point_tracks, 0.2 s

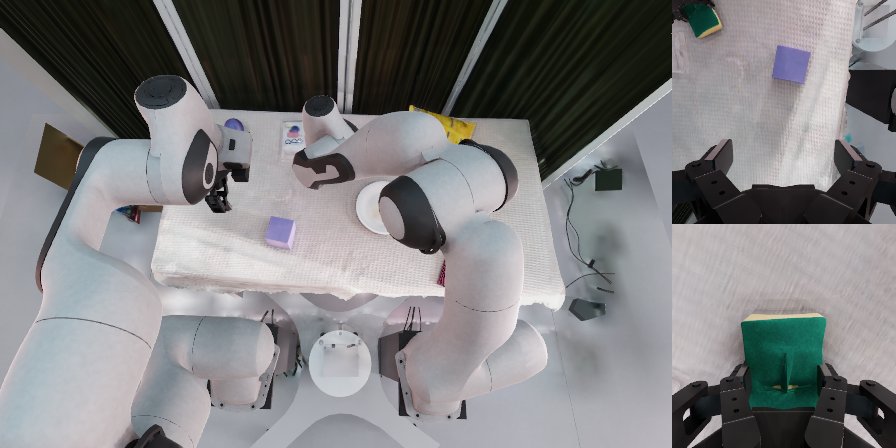R -39 -163 1158, 0 34 94, 43 85 -30, 49. L -236 -79 814, 1 31 95, -2 95 -31, 85. Camera 1060, 1 -33 -94
0: (322.3, 152.2, 1.045)
1: (318.9, 163.3, 1.168)
2: (328.2, 181.0, 1.147)
10: (211.2, 162.5, 0.700)
11: (226.6, 210.5, 0.798)
12: (231.7, 166.8, 0.831)

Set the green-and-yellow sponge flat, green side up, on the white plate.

0: (323.3, 148.9, 1.024)
1: (322.5, 165.7, 1.141)
2: (326.5, 173.2, 1.132)
